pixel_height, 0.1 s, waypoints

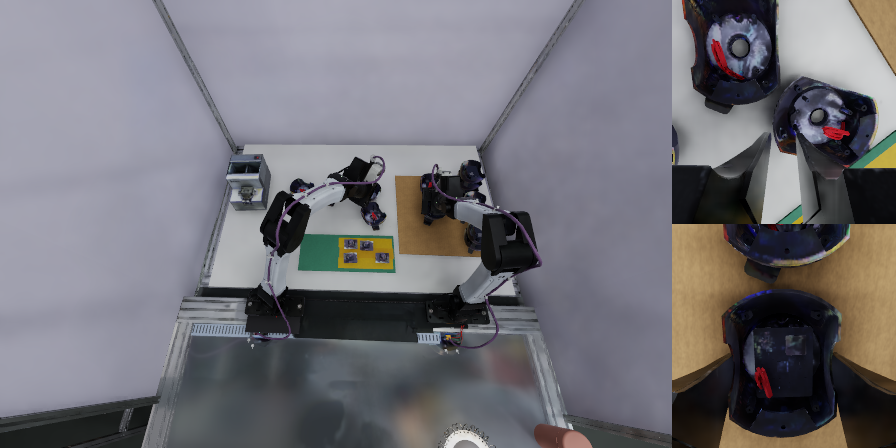R 355 930 559, 4 79 62, 100 -1 -5, 76. L 83 886 573, 47 79 40, 74 -11 -66, 20. Camera 966, -3 88 47, 100 3 0

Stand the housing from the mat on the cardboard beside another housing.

R434209035501500500489 L365201081500500500499
